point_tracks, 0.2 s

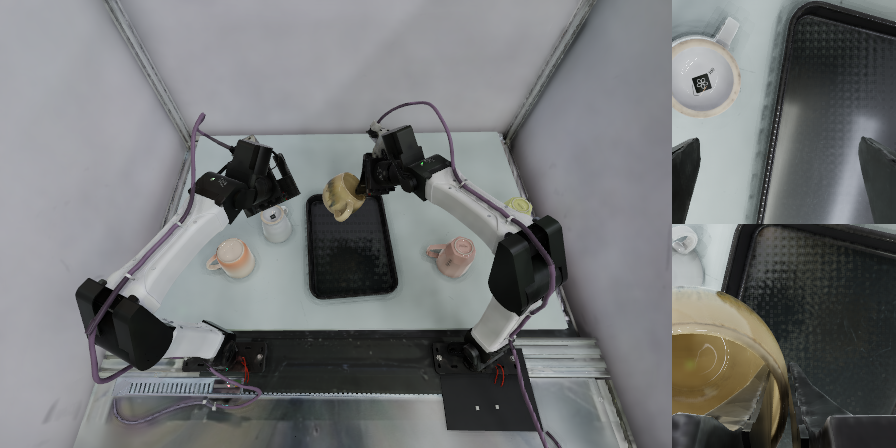R 64 -91 839, -52 -9 85, 85 -11 51, 8. L -142 -67 791, 8 -21 97, 91 -39 -16, 86. Camera 854, -2 -51 -86
0: (391.3, 188.8, 0.738)
1: (356.1, 189.3, 0.832)
2: (364.9, 188.7, 0.847)
10: (263.2, 204.0, 0.674)
11: (297.2, 188.1, 0.782)
12: (259.3, 205.4, 0.799)

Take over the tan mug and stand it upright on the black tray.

0: (394.6, 180.8, 0.756)
1: (367.7, 186.0, 0.864)
2: (373.5, 182.7, 0.871)
10: (267.4, 214.6, 0.738)
11: (289.6, 194.7, 0.852)
12: (249.9, 203.5, 0.845)
